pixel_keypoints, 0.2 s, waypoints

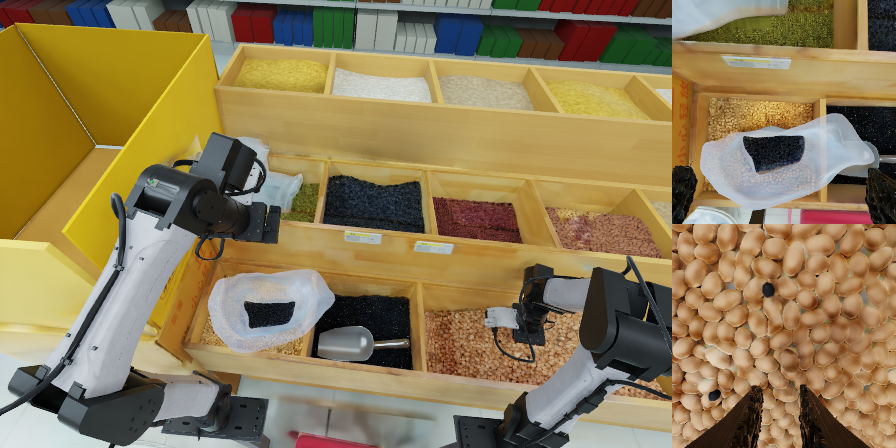R 505 304 866, 25 65 72, 25 -76 60, 23. L -166 7 617, 5 16 99, 100 7 -6, 94. Camera 997, 2 -63 -78

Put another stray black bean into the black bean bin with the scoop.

R677636511673674512672656506 L391489500
